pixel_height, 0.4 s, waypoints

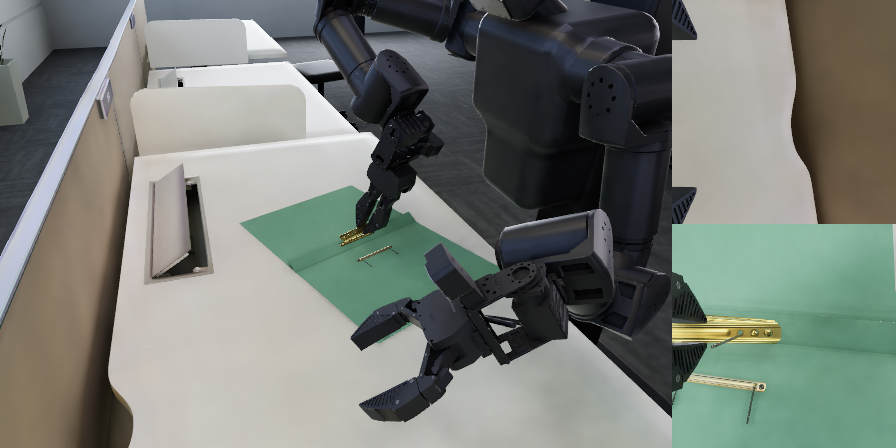R 66 540 910, -30 92 25, 62 39 -68, 16. L 17 486 430, -82 56 -7, -6 3 100, 108. Camera 609, 0 51 86, 100 0 0

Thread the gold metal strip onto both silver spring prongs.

R363228053500506496494
